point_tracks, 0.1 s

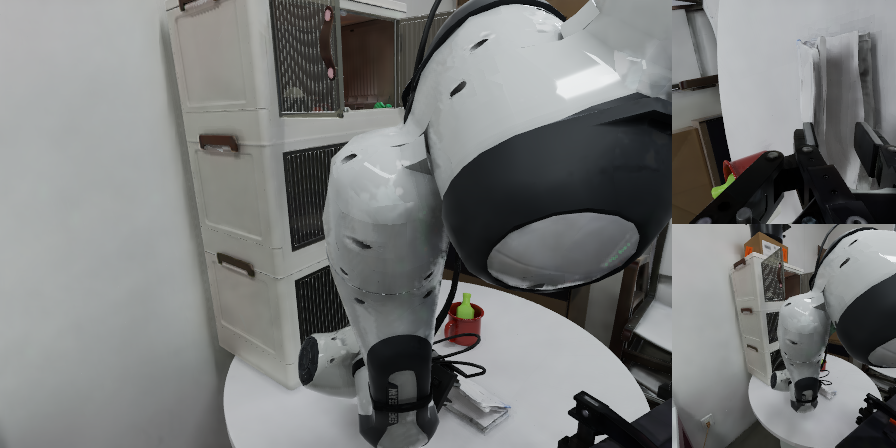R 215 317 762, 77 34 55, -43 90 5, 33. Camera 596, -6 -96 -29
0: (406.6, 382.7, 0.696)
1: (454.9, 378.0, 0.760)
2: (442.4, 402.3, 0.763)

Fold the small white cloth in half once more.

0: (390.4, 367.0, 0.687)
1: (450.4, 371.1, 0.732)
2: (421.1, 404.1, 0.747)
